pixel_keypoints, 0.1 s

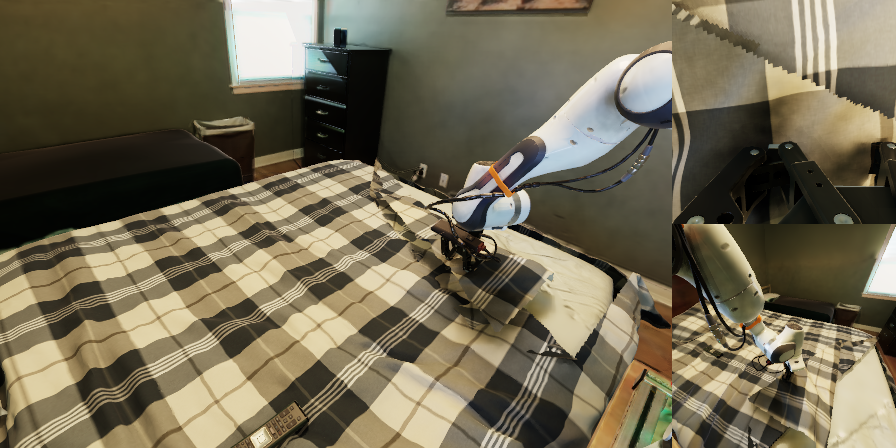R 365 141 996, -7 86 51, -62 -44 65, 41. Camera 713, 5 -86 -52

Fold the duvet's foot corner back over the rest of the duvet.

R631511478636575465607549493
